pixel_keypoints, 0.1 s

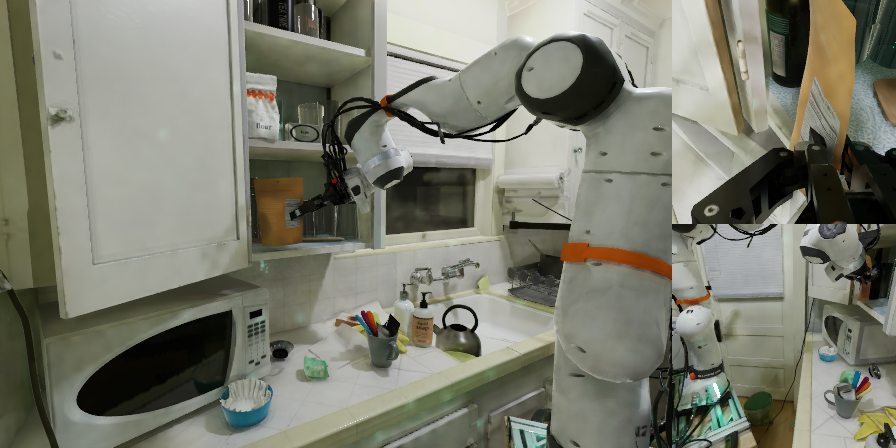R -118 -23 894, -89 44 10, 7 -9 99, 12. Camera 519, 0 -100 -9

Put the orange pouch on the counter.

R523462427481497418481496407
